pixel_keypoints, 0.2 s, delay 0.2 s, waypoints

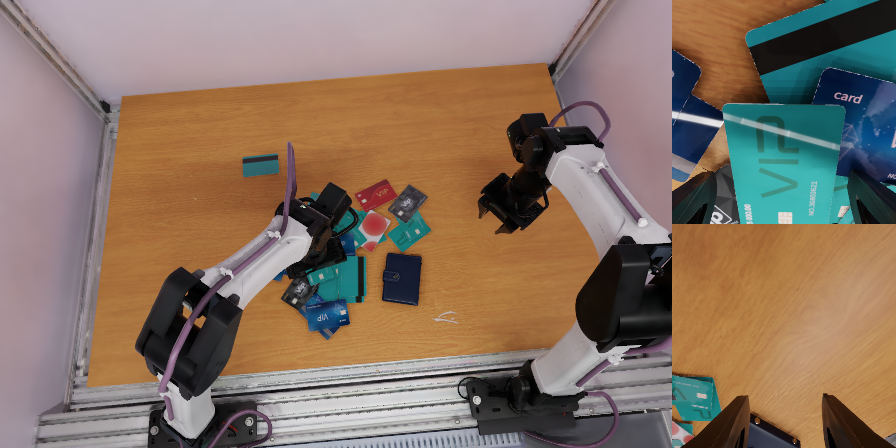R 313 -5 818, -12 45 88, 65 71 -28, 38. L -43 80 868, 3 33 94, 95 -31 8, 72. Camera 864, -2 -34 -94

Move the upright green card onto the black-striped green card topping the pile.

R686449500645482499665509501 L475535508498550506460568506
